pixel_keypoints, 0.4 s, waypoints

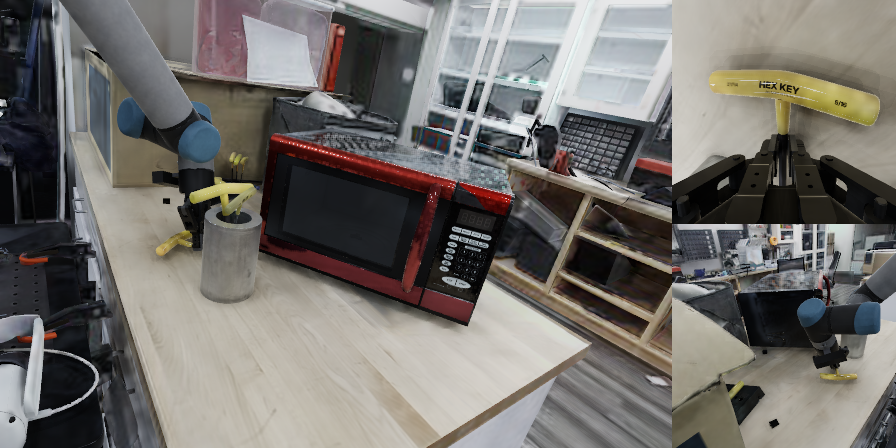R -301 39 862, 6 100 -3, 16 2 99, 9. Camera 439, 19 -91 -37

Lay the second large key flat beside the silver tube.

R363444499361525491371523508
